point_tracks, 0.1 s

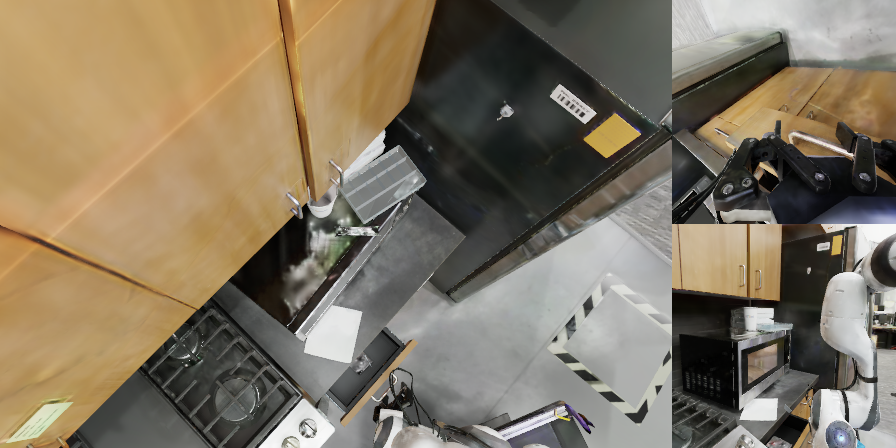R 187 527 1603, 19 -39 90, -70 59 40, 74. Camera 1589, 0 -28 -96
0: (391.7, 418.3, 1.494)
1: (406.3, 383.4, 1.584)
2: (384.1, 397.1, 1.621)

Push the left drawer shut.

0: (382.8, 407.5, 1.504)
1: (395.3, 372.4, 1.596)
2: (372.3, 385.7, 1.629)
